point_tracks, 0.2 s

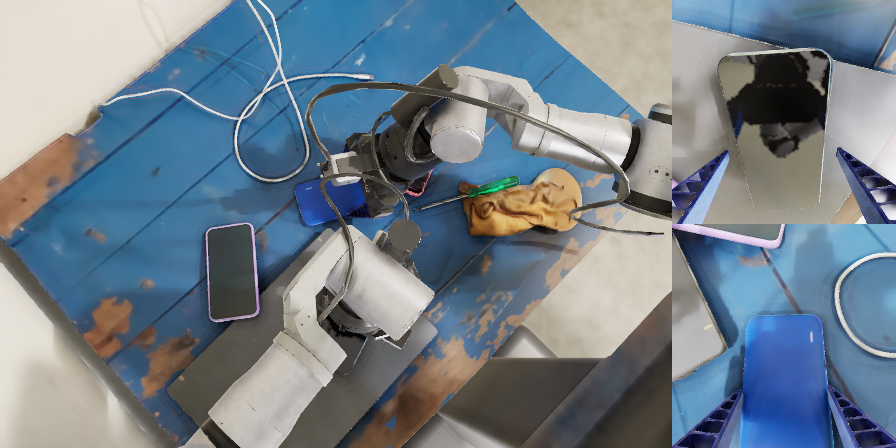R 11 -52 934, -59 36 72, -29 -93 22, 76. L 23 144 844, -2 27 96, 87 48 -12, 103. Camera 907, 0 -23 -97
0: (388.7, 163.1, 0.847)
1: (350.6, 219.9, 0.923)
2: (333.9, 168.2, 0.944)
10: (355.1, 307.8, 0.729)
11: (385.9, 337.4, 0.837)
12: (316.8, 297.7, 0.852)

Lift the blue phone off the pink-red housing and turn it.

0: (388.6, 163.0, 0.847)
1: (347.0, 208.6, 0.928)
2: (337.5, 178.9, 0.940)
10: (355.1, 307.9, 0.729)
11: (386.0, 337.5, 0.837)
12: (316.7, 297.6, 0.852)
